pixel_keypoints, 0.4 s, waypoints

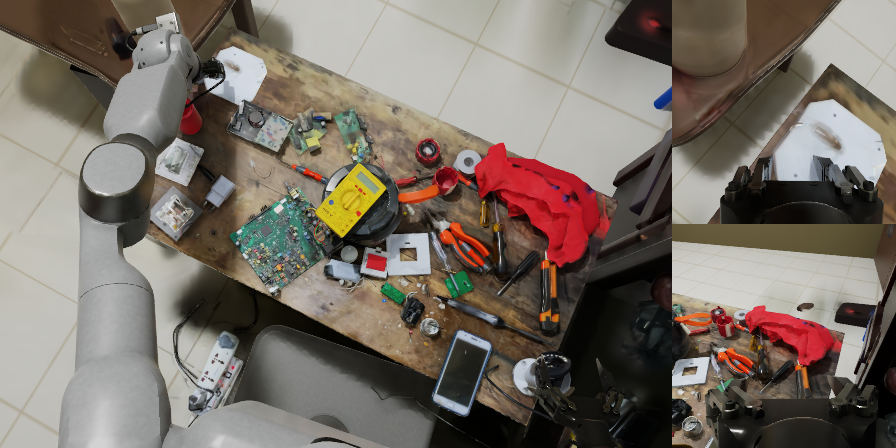R 381 222 989, 6 -63 77, 100 7 -2, 88. L -278 -328 1362, 9 -12 99, 97 -21 -11, 45. Camera 1260, 0 -24 -97

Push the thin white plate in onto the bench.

L365272501397275501366287501
